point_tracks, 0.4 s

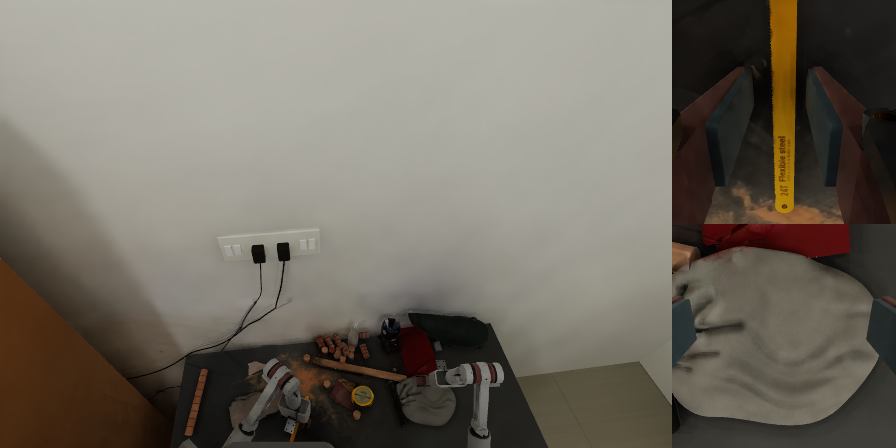R 317 514 1159, -1 46 89, 100 -1 2, 78. L -122 634 1136, -2 69 72, -95 -24 20, 27. Camera 1275, 2 -70 -72
0: (444.0, 379.6, 1.052)
1: (418.6, 382.5, 1.158)
2: (448.7, 382.1, 1.159)
10: (295.6, 411.2, 1.049)
11: (291.0, 420.7, 1.140)
12: (304.6, 425.8, 1.131)

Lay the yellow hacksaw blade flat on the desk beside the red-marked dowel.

0: (444.0, 379.6, 1.052)
1: (418.5, 382.5, 1.158)
2: (448.6, 382.1, 1.160)
10: (295.8, 412.0, 1.051)
11: (291.3, 421.4, 1.142)
12: (304.6, 426.4, 1.133)
